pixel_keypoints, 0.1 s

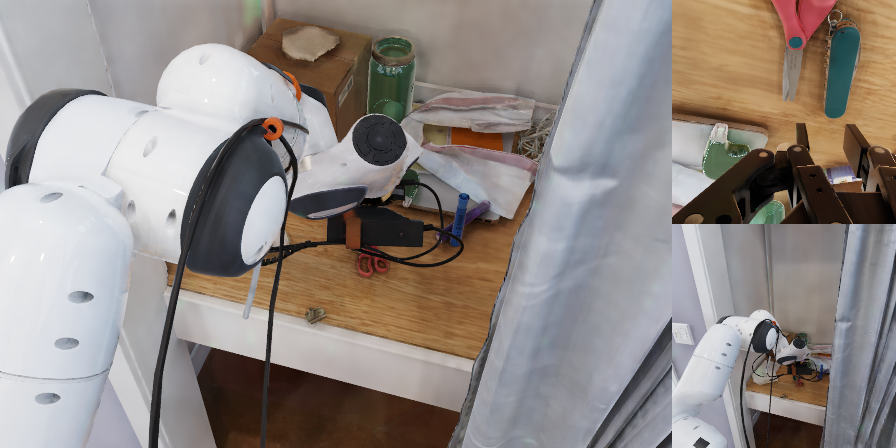R 43 -36 1146, -3 20 98, -100 -2 -3, 32. Camera 877, 0 -68 -74

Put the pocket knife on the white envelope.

R525455482535478484508479484
